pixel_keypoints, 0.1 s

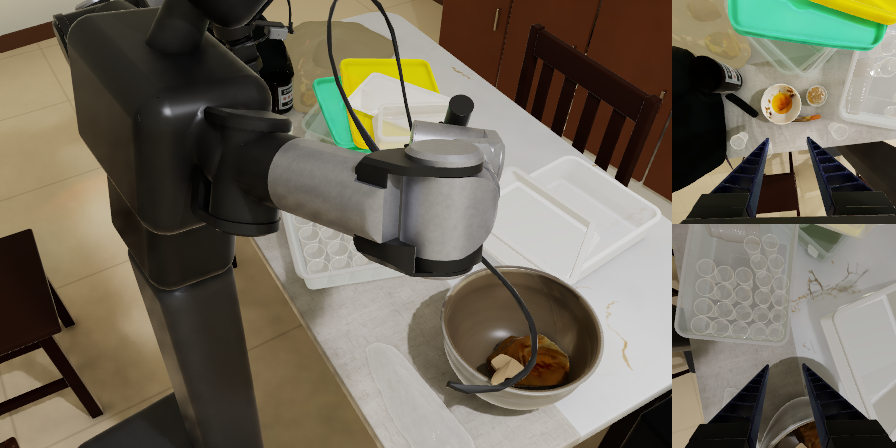R 168 9 1154, -2 34 94, 94 -31 14, 49. L -187 -304 1470, 21 64 74, 39 64 -67, 56. Camera 978, -1 -72 -70

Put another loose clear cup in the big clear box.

R605470500577515500610500500 L402235500422314502412291498
